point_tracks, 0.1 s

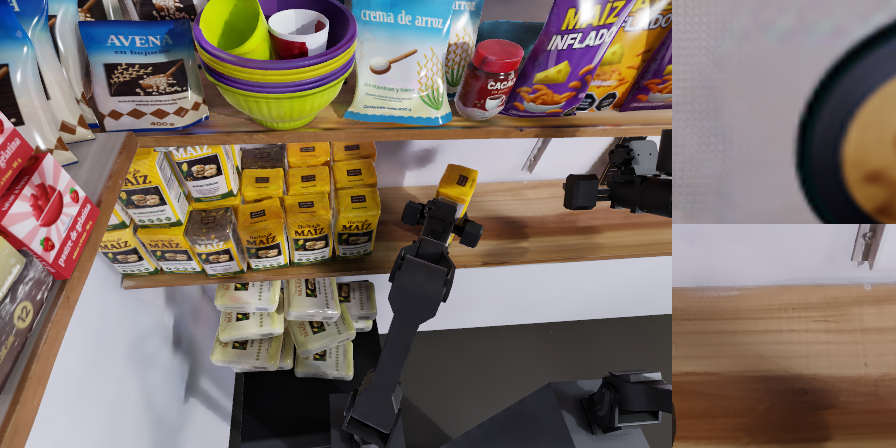R 494 -74 701, -5 -22 97, 100 -4 5, 86. L 284 -40 919, 44 -59 68, 89 34 -29, 70. Camera 794, 0 -62 -79
0: (644.7, 194.9, 0.584)
1: (563.6, 187.0, 0.699)
2: (616.2, 184.9, 0.704)
10: (435.3, 236.9, 0.837)
11: (465.0, 214.1, 0.906)
12: (430.3, 202.4, 0.932)

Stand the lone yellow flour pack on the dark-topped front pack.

0: (644.7, 195.0, 0.584)
1: (563.5, 187.1, 0.699)
2: (616.2, 184.9, 0.704)
10: (436.9, 233.0, 0.826)
11: (459.4, 206.1, 0.897)
12: (439.7, 199.6, 0.912)
